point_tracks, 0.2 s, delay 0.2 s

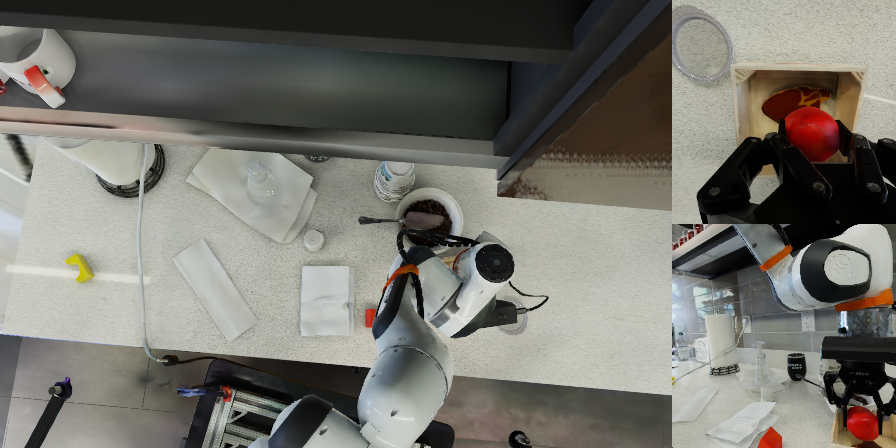R 257 137 1394, -2 21 98, -99 13 -5, 54. Camera 1462, 0 -19 -98
0: (464.7, 279.4, 1.277)
1: (469.3, 283.8, 1.396)
2: (436.2, 288.3, 1.393)

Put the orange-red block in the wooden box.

0: (462.6, 274.1, 1.298)
1: (459.6, 279.3, 1.416)
2: (444.4, 281.5, 1.415)
